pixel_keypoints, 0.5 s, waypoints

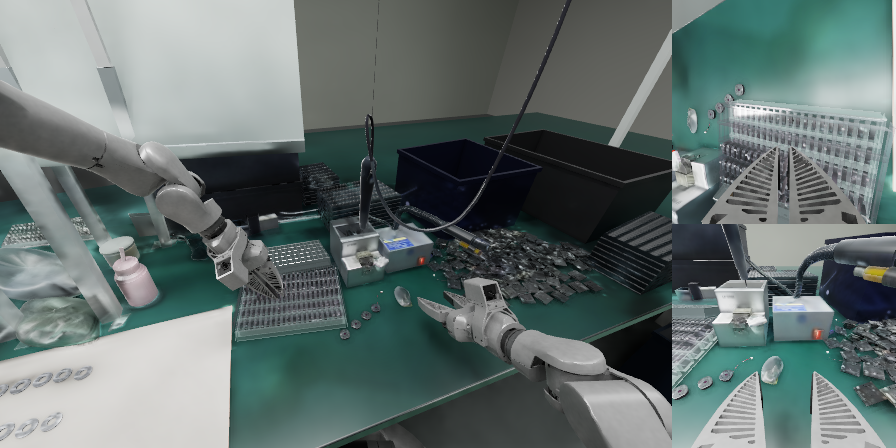R 256 195 703, -22 -4 97, 97 -15 21, 66. L -153 178 707, 40 69 60, -89 45 8, 11. Base. Camera 640, 0 -84 -55

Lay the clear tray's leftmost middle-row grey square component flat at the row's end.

R629638500582617499613606501 L412546569414595557428592566 B500500500
